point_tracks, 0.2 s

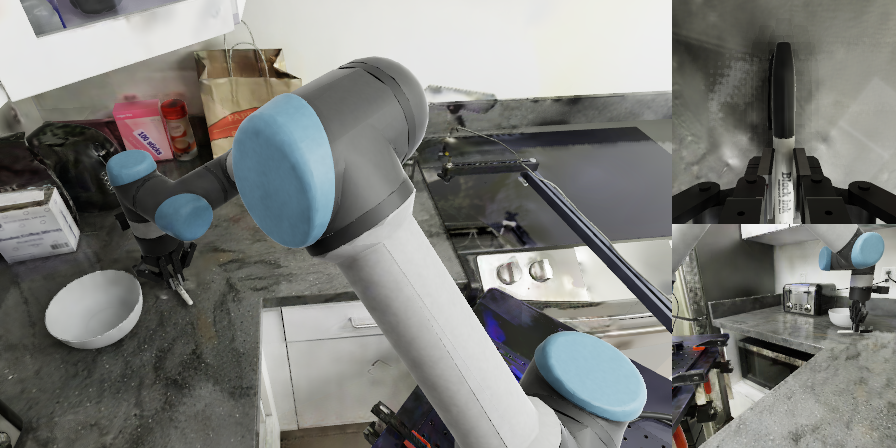R -343 118 900, 0 74 67, 75 -44 49, 10. Camera 723, 0 -74 -67
0: (158.5, 238.8, 0.819)
1: (167.6, 283.1, 0.892)
2: (180.9, 275.8, 0.907)

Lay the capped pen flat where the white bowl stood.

0: (159.4, 242.2, 0.825)
1: (170.5, 284.8, 0.901)
2: (179.3, 280.0, 0.911)
